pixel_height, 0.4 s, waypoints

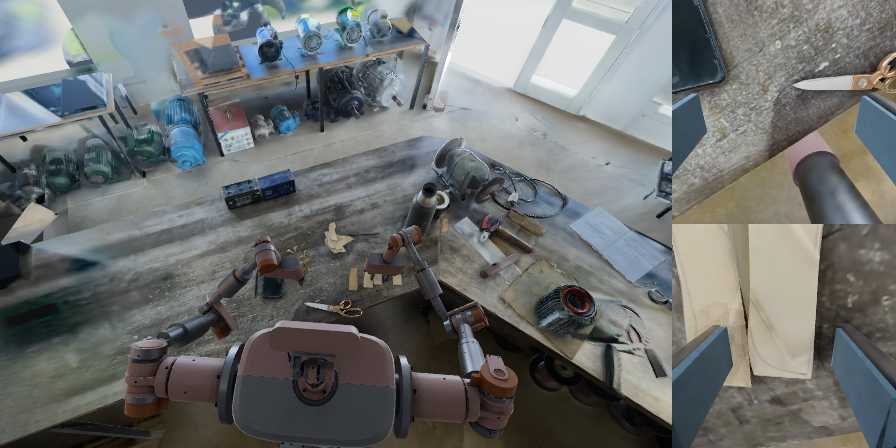R 190 1363 613, -9 100 0, 100 9 -2, 50. L -147 1217 531, 18 98 3, 97 -18 -18, 78. Camera 1388, 1 84 54, 100 -1 0

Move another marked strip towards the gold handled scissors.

R378278015500500500498 L290281170500500501501
